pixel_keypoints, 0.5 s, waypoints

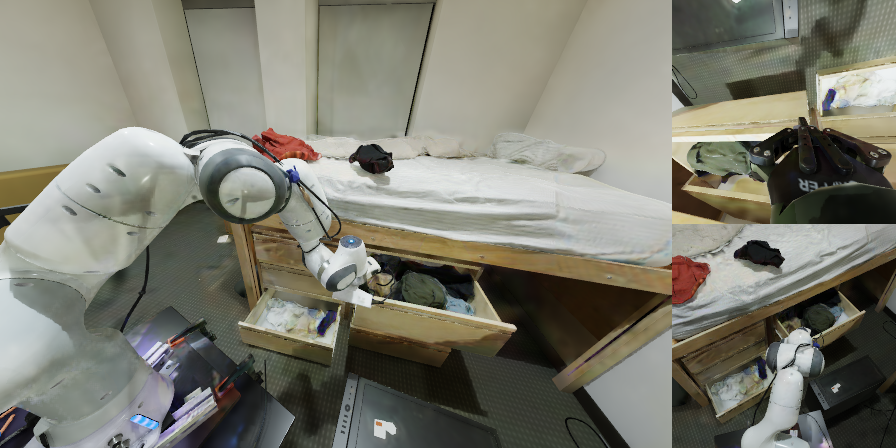R 103 319 791, 17 78 61, -91 -11 39, 0. Camera 201, 6 -88 -48

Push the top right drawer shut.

R522558655529576656525575654
